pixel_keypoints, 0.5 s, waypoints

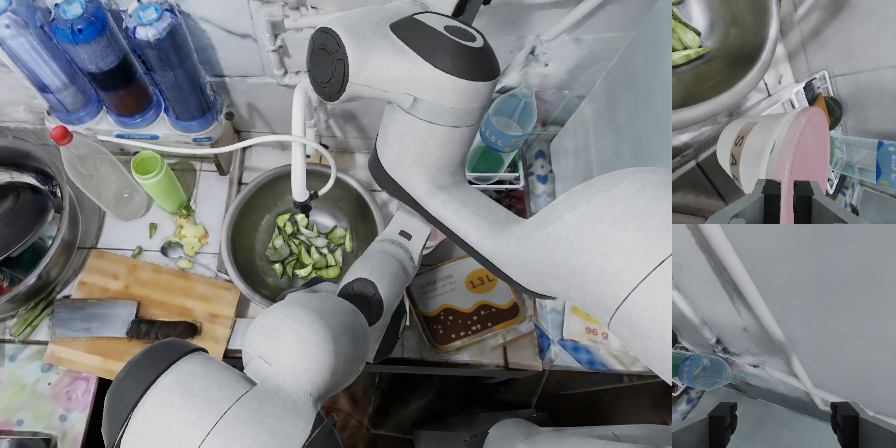R 177 -263 650, 66 -40 63, 27 -66 -70, 60. L 144 17 928, 39 -33 86, 36 -80 -48, 7. Camera 1009, 0 -38 -93

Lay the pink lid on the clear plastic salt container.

R583225499621242497647161501 L557553503578509505573523502
